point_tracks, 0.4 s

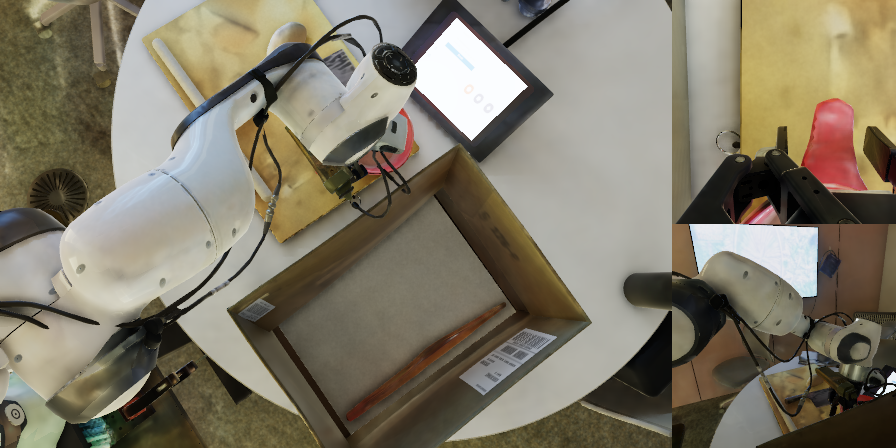R -14 -117 884, -26 26 93, -56 -82 8, 59. Camera 933, 5 -12 -99
0: (345.9, 140.0, 0.772)
1: (340.0, 182.1, 0.881)
2: (318.3, 150.6, 0.887)

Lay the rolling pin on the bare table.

0: (344.9, 127.0, 0.692)
1: (341.2, 174.4, 0.801)
2: (317.5, 140.2, 0.809)
